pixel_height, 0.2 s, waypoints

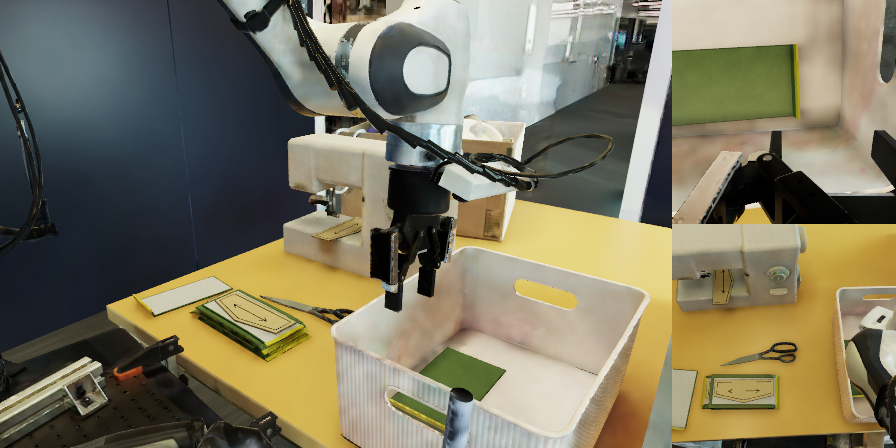R 93 301 570, -5 99 -10, -68 -11 -73, 67. Camera 493, 0 33 94, 100 0 0

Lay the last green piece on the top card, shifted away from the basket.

R418336139503498503500
